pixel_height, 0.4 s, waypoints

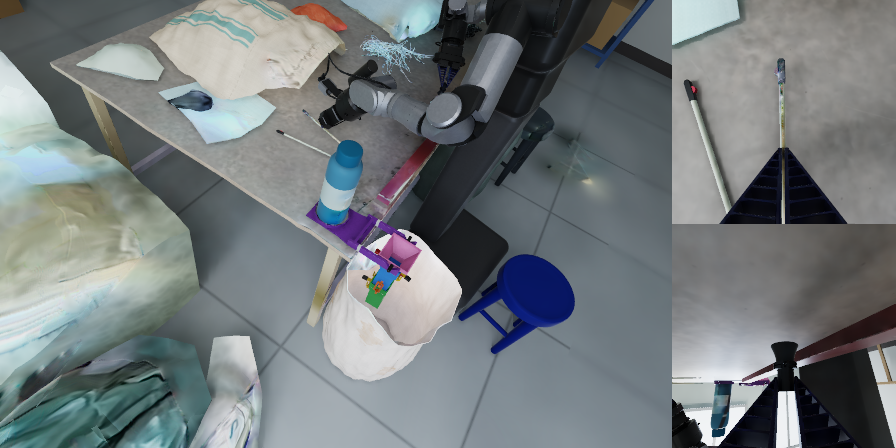R 566 803 1276, -7 70 -71, 99 -1 -11, 18. L 98 830 979, -39 82 43, 74 -1 68, 5. Camera 868, 14 81 57, 99 -17 0

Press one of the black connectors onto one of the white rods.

R445063182500498501482 L344112080490476452495
